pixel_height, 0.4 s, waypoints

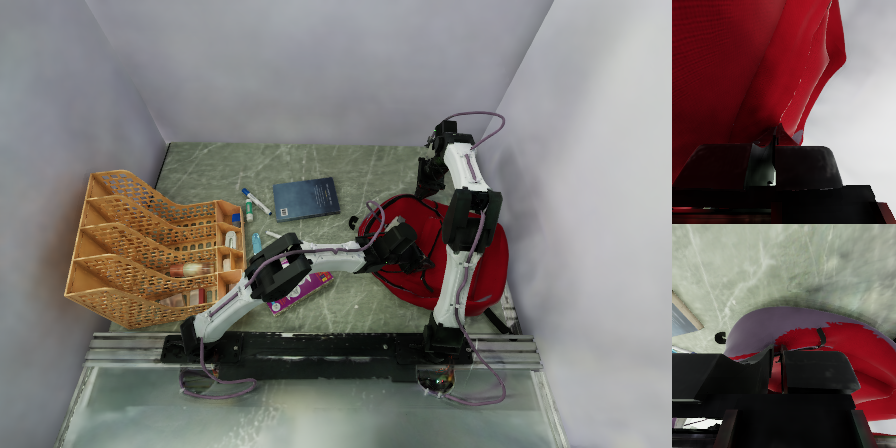R 288 869 641, -16 96 22, 98 19 -11, 10. L 299 897 417, 79 53 30, 50 -85 19, 0. Camera 960, 3 85 52, 100 -3 0

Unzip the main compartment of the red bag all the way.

R413195087500485494490 L427267046498502507500
